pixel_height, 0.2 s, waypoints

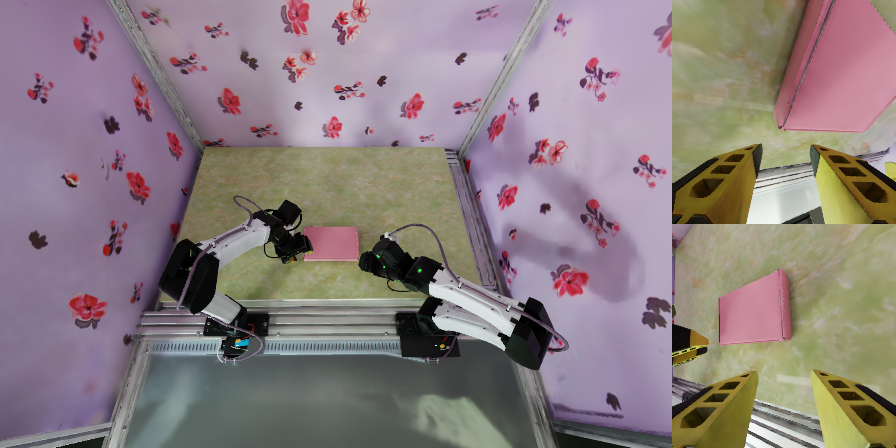R 120 853 344, -37 79 48, 90 44 -3, 50. L -112 887 383, 36 93 0, 89 -34 32, 49. Camera 951, 1 87 50, 100 -1 0

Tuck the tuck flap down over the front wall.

R372270080493493496500 L295253088525514497501
